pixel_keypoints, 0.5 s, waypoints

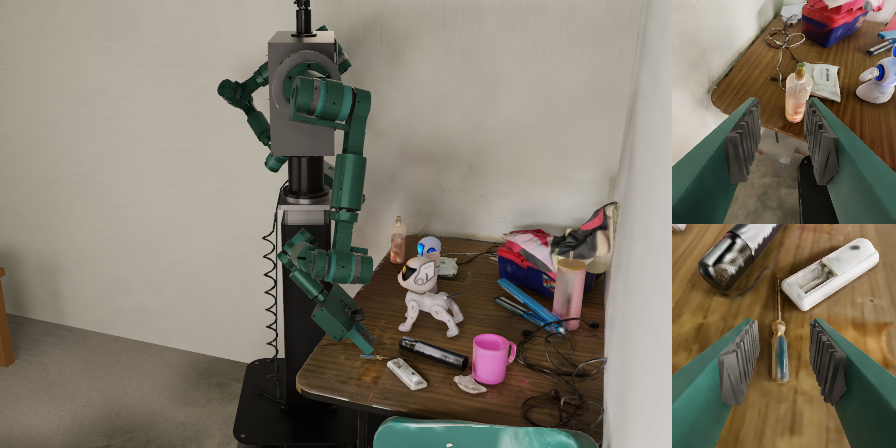R 82 301 1779, 69 71 12, -19 34 -92, 35. L 80 -85 2339, 82 54 20, 1 34 -94, 30. Base. Camera 936, 0 -94 -34

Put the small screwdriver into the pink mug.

R500636503534677502532691506 L494432500524464502524459498
